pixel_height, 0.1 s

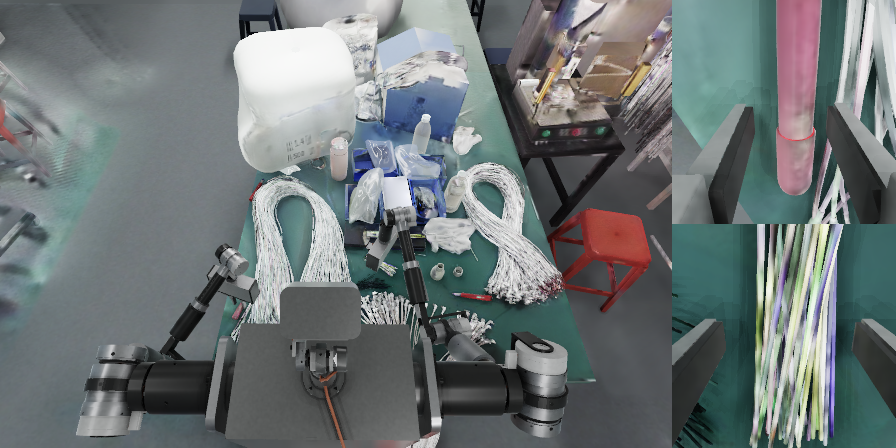R 158 1275 668, 0 100 0, 52 0 85, 50. L -331 1271 512, -4 99 -13, 94 -1 -35, 30. Camera 1301, 0 84 55, 100 0 0

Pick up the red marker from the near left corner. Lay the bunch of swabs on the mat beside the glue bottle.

R379263024499500500499 L239304027500500500501
